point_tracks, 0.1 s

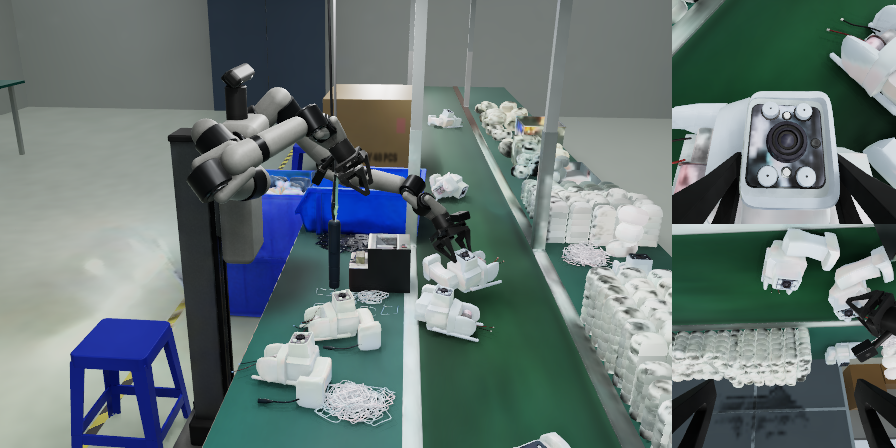R 80 -98 1644, 58 79 22, 14 -36 92, 89. L 366 94 1870, 43 86 -29, -86 28 -43, 53. Camera 870, 0 -94 -34
0: (340.2, 147.6, 1.617)
1: (365.2, 192.3, 1.593)
2: (369.1, 179.4, 1.694)
10: (442.0, 220.8, 1.905)
11: (451.7, 260.0, 1.855)
12: (471.2, 252.3, 1.886)

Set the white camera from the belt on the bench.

10: (442.2, 219.4, 1.901)
11: (454.4, 257.5, 1.854)
12: (469.1, 251.7, 1.877)
